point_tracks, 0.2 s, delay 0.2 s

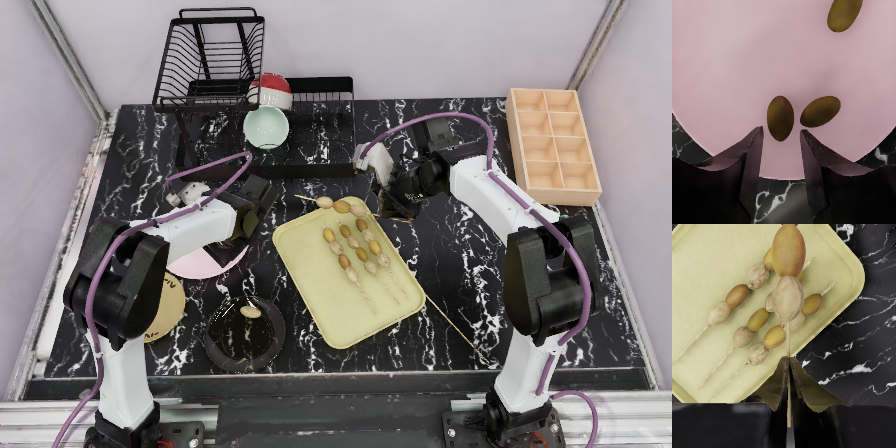R 92 -22 985, -64 24 73, 26 -82 50, 1. L -234 52 1053, -51 9 86, 59 -69 42, 30. Camera 956, -1 -53 -85
0: (432.2, 194.9, 0.898)
1: (382.5, 217.0, 0.980)
2: (384.9, 207.9, 0.991)
10: (242.8, 246.1, 0.950)
11: (230.3, 240.7, 1.063)
12: (213.7, 258.0, 1.042)

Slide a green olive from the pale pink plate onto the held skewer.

0: (432.2, 194.9, 0.898)
1: (382.5, 216.7, 0.980)
2: (384.8, 208.2, 0.990)
10: (243.3, 250.6, 0.958)
11: (231.1, 244.5, 1.072)
12: (214.6, 261.8, 1.051)
